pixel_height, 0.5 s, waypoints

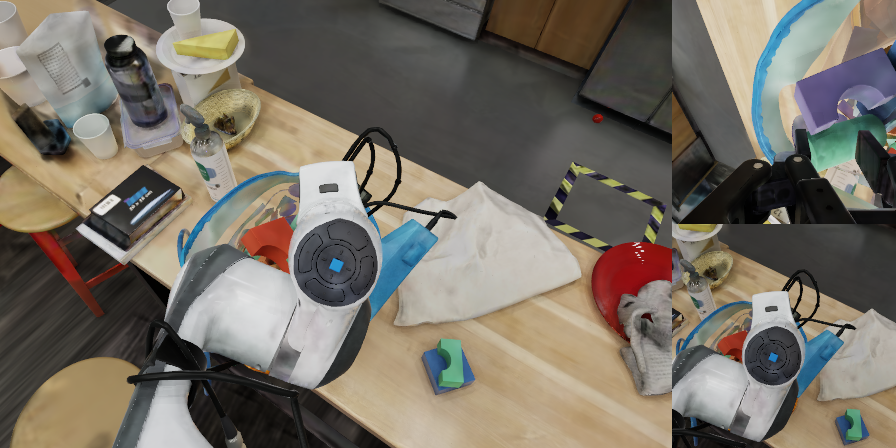R -5 587 393, -1 77 64, -64 48 -60, 37. Camera 882, 0 83 55, 100 0 0

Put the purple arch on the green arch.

R332219290500500502501
